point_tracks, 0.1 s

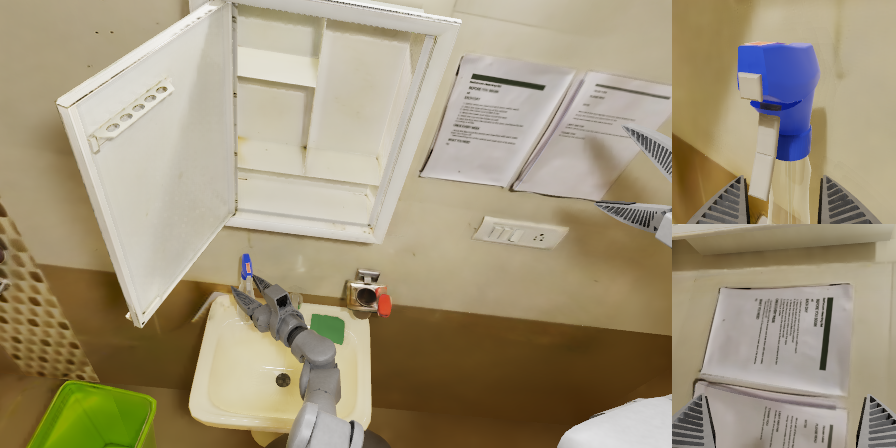R 434 -87 732, -35 -50 79, 2 -85 -53, 119. L -242 164 1265, -63 -40 67, 78 -38 50, 56. Camera 1257, 16 -64 -75
0: (689.9, 204.0, 0.637)
1: (602.6, 206.7, 0.769)
2: (632.2, 124.9, 0.695)
10: (269.3, 308.8, 1.185)
11: (257.6, 279.2, 1.284)
12: (232.7, 292.0, 1.246)

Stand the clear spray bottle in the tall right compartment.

0: (689.9, 204.0, 0.637)
1: (602.6, 206.6, 0.769)
2: (632.2, 124.9, 0.695)
10: (270.3, 305.6, 1.186)
11: (256.7, 277.0, 1.283)
12: (235.4, 288.2, 1.250)
